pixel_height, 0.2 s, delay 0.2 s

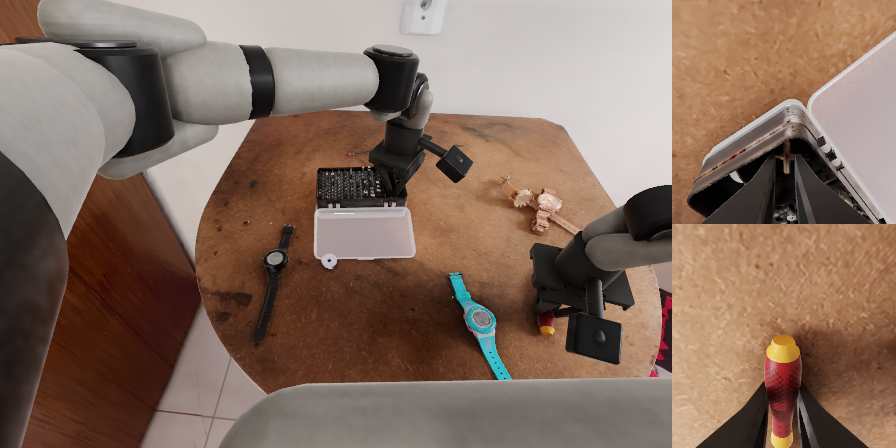R 290 428 230, 0 100 0, -95 0 32, 18. L 99 393 448, -1 100 0, -56 -1 -83, 12. Base. Camera 443, -1 73 68, 100 2 0

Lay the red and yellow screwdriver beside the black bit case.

R547308015500500500494 L394184063498500501499 B500500500
